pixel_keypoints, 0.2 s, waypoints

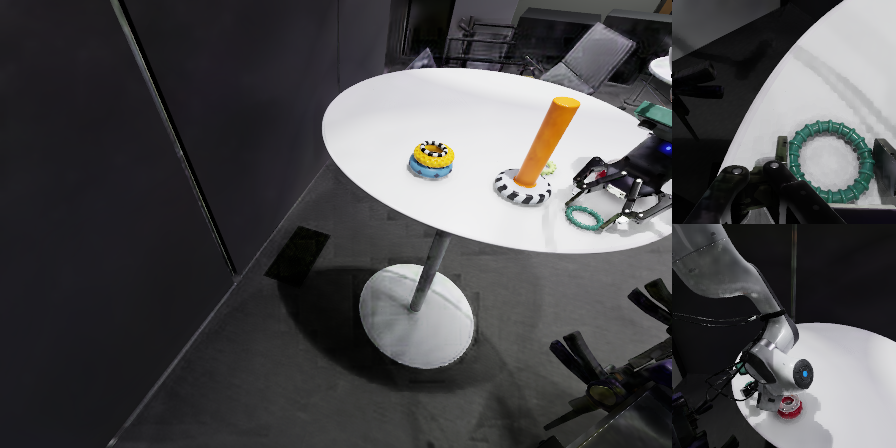R 469 -16 555, -69 69 23, -43 -65 63, 64. Camera 403, 0 -69 -72

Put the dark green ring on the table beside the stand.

R809418498778516483723461511
